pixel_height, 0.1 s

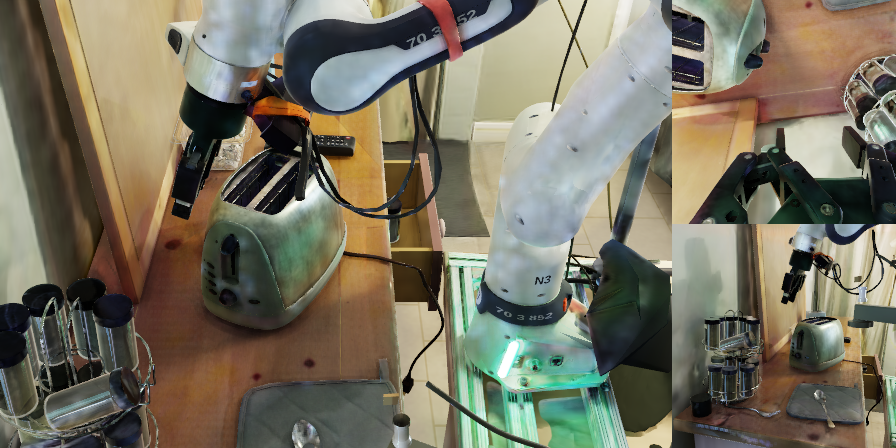R -181 592 842, -32 94 4, -13 0 -99, 59. Camera 874, 0 60 80, 100 0 0

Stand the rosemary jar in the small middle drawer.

R152236285500504497501
